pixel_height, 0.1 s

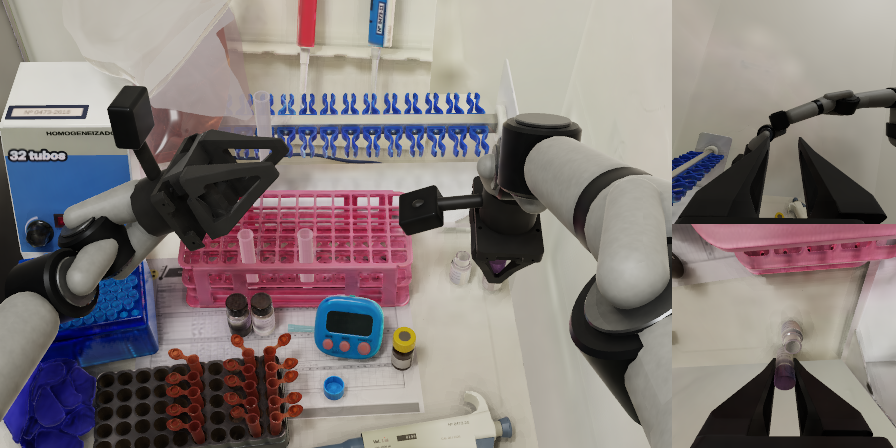R 174 753 553, 1 100 -1, 6 1 100, 21. L -58 541 512, 85 -52 -4, -18 -21 -96, 35. Camera 786, 0 78 63, 100 0 0

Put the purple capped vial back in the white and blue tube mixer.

R495268031500500500515 L264160245499499499501
